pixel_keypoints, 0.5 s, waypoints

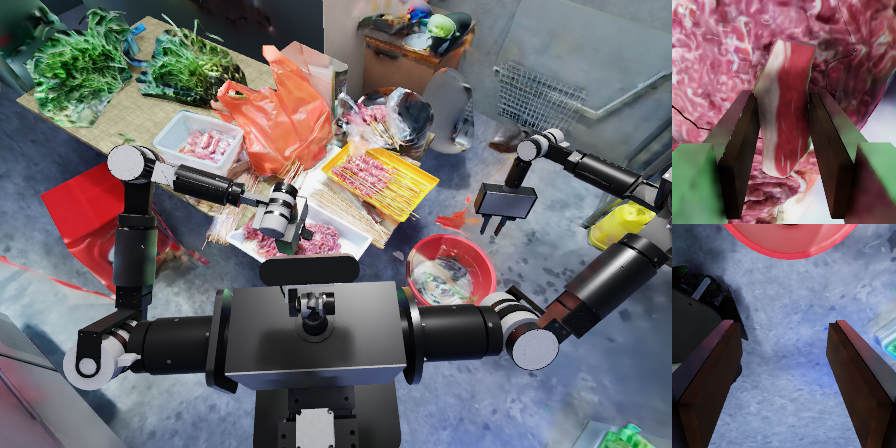R 476 22 1098, -3 71 70, 99 11 -6, 36. L -118 57 1066, -1 45 90, -25 87 -43, 20. Camera 1048, 0 -51 -86

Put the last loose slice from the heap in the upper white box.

R667467500642509500664512500 L400436373414479389414464386
